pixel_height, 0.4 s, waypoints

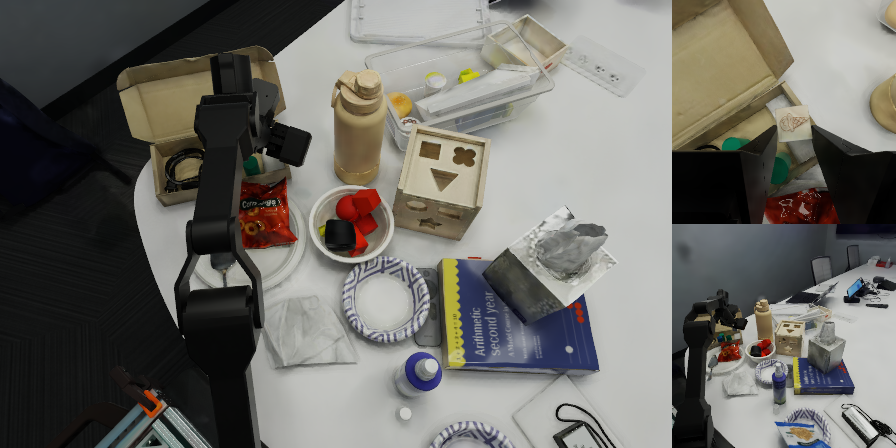R -135 655 494, 7 82 56, 94 13 -30, 29. Camera 761, 0 90 43, 100 0 0

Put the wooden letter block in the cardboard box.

R244137094506448493495
